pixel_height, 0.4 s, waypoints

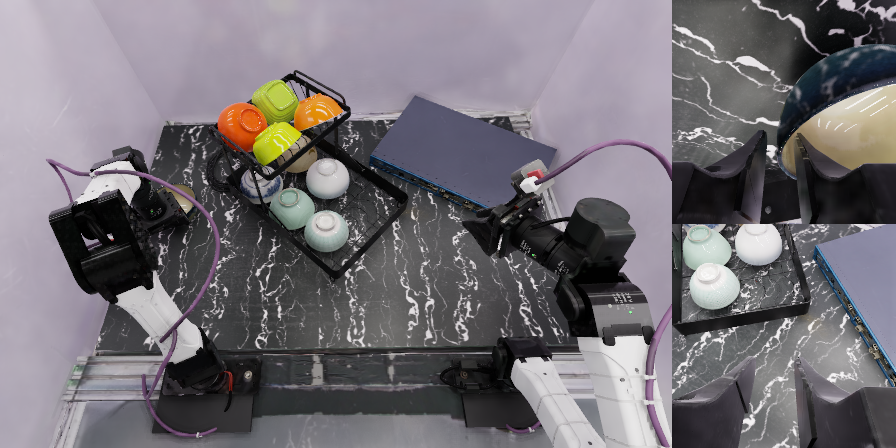R 233 563 346, -56 27 78, 81 0 58, 30. L -407 791 490, -5 100 8, -58 -9 81, 21. Camera 850, -2 86 51, 100 2 0

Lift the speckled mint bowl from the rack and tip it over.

R476217287500500500499 L180214084504504503505
